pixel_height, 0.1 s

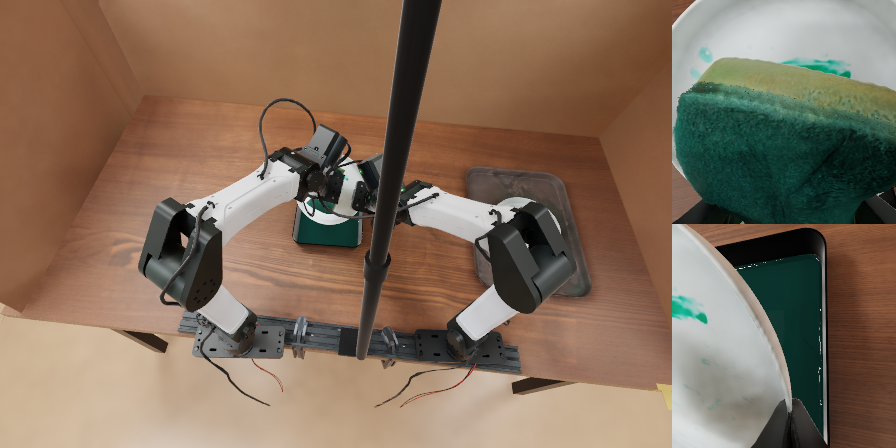R 89 740 524, -21 77 60, 95 30 -5, 2. L -10 692 520, 15 85 51, 96 0 -28, 48. Camera 870, 2 86 52, 100 -2 0

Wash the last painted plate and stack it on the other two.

R364197132500500500498 L325187178500500500496
